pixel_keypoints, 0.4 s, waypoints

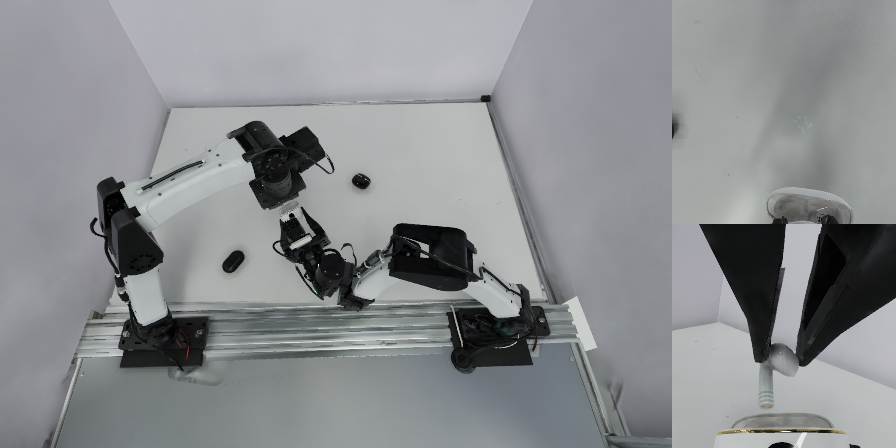R -99 -12 835, -45 -83 33, 88 -48 -1, 54. L -127 -64 811, -8 19 98, 87 -47 16, 17. Camera 876, -2 -49 -87

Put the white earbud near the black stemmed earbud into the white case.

R480558500447502500470483500 L444444512452464509441472510
